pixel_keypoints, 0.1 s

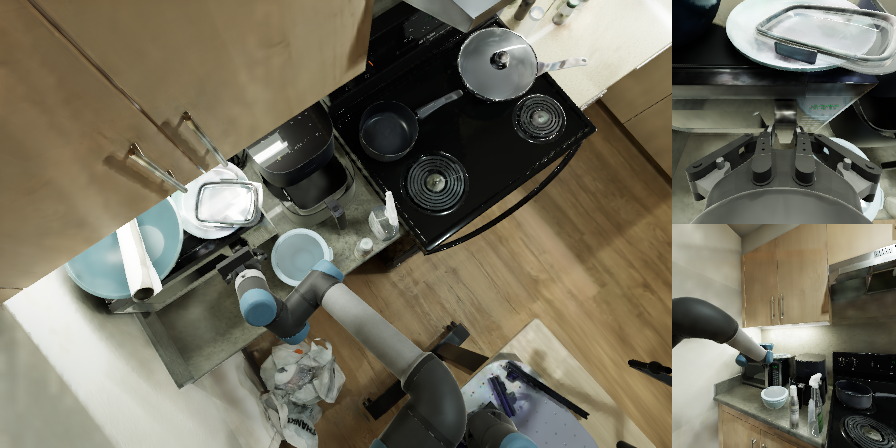R -270 91 1146, -34 -35 87, 83 -54 11, 28. Camera 1371, 0 -19 -98

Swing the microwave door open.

R414576499401553500413541499
